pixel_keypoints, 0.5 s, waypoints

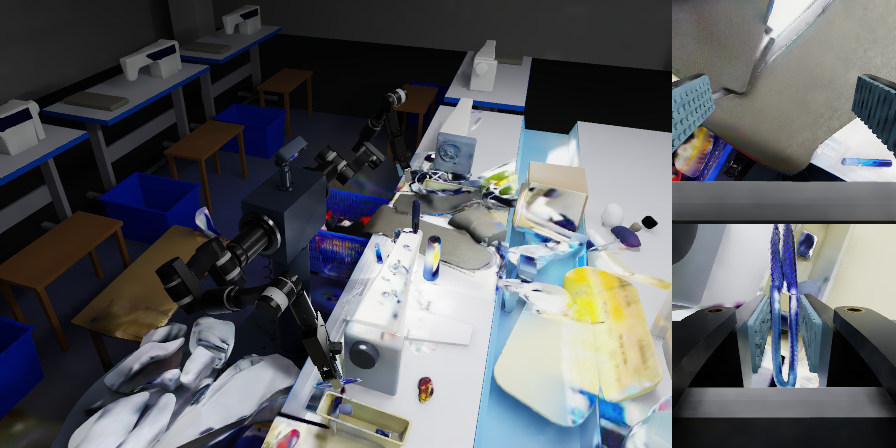R 1 411 1338, 31 80 50, 0 53 -85, 20. L 300 -194 2200, 26 87 43, 21 38 -90, 84. Base. Camera 1285, 0 -83 -56

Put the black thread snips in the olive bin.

R526714496541756486537771493 L563396500573439500565428500 B500500503
